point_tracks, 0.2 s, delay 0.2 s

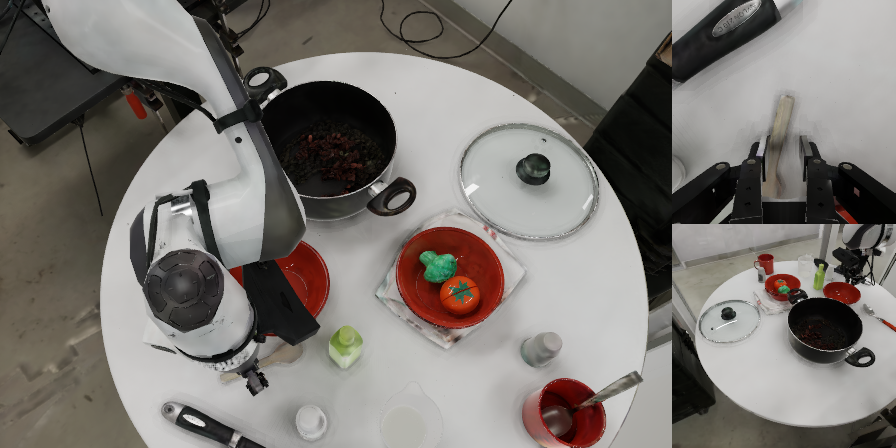R -134 206 744, 1 44 90, -57 -73 37, 30. Camera 774, -1 -46 -89
0: (230.5, 343.8, 0.637)
1: (254.8, 376.3, 0.735)
2: (237.9, 348.3, 0.754)

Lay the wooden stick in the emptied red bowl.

0: (233.2, 349.7, 0.648)
1: (256.9, 382.0, 0.745)
2: (240.3, 354.4, 0.764)
